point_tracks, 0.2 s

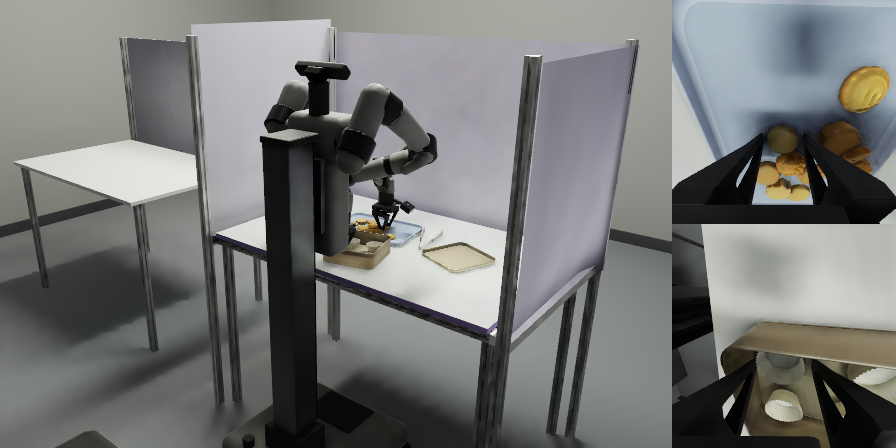R 11 86 2067, -9 98 17, 40 -13 91, 67. L 184 8 2315, 0 94 35, -53 29 -80, 48. Base. Camera 819, 0 -94 -34
0: (342.4, 214.5, 2.046)
1: (334.0, 252.1, 2.027)
2: (344.3, 247.8, 2.106)
10: (386.2, 195.4, 2.273)
11: (380.9, 228.8, 2.288)
12: (389.4, 223.4, 2.342)
base: (0.000, 0.000, 0.000)

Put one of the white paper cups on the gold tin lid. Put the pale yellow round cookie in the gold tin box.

0: (342.0, 214.7, 2.046)
1: (333.7, 252.3, 2.027)
2: (344.0, 248.1, 2.106)
10: (386.3, 195.4, 2.273)
11: (380.9, 228.9, 2.287)
12: (389.6, 223.3, 2.343)
base: (0.000, 0.000, -0.001)
